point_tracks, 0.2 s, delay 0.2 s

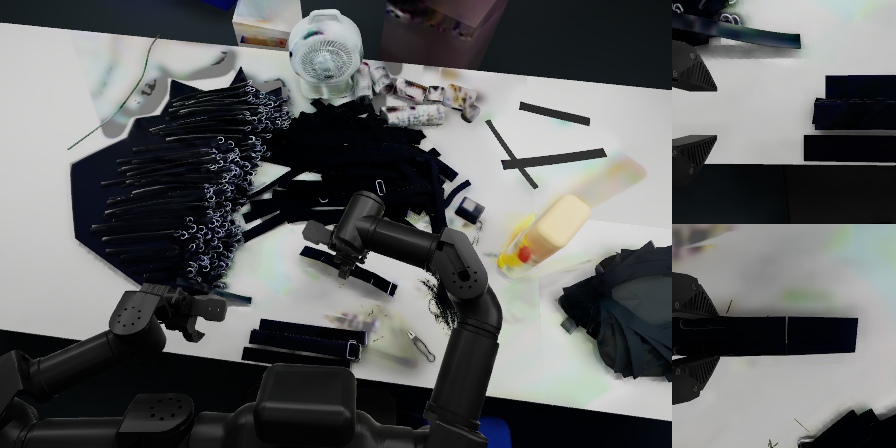R 36 125 1239, -1 39 92, 42 -83 36, 35. L -361 269 1138, 0 39 92, -14 91 -38, 42. Camera 1267, 1 -39 -92
0: (349.8, 253.5, 1.128)
1: (344.5, 275.2, 1.229)
2: (352.2, 258.9, 1.249)
10: (186.6, 316.0, 1.028)
11: (198.2, 336.2, 1.127)
12: (204.3, 312.9, 1.150)

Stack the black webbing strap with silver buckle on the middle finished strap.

0: (339.6, 270.0, 1.106)
1: (337.9, 285.3, 1.213)
2: (340.3, 278.9, 1.220)
10: (186.6, 316.1, 1.028)
11: (198.3, 336.2, 1.127)
12: (204.3, 313.1, 1.150)
